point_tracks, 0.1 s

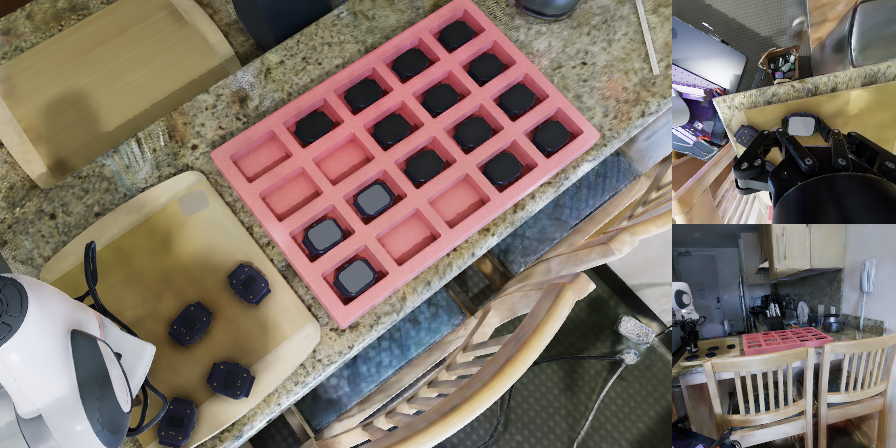R -283 196 797, -1 35 94, -43 -84 32, 61. Camera 848, 0 -35 -94
0: (93.3, 355.5, 0.685)
1: (136.6, 396.4, 0.785)
2: (117.5, 341.3, 0.810)

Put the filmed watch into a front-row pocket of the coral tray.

0: (91.1, 355.0, 0.676)
1: (134.4, 394.0, 0.777)
2: (116.7, 343.0, 0.800)
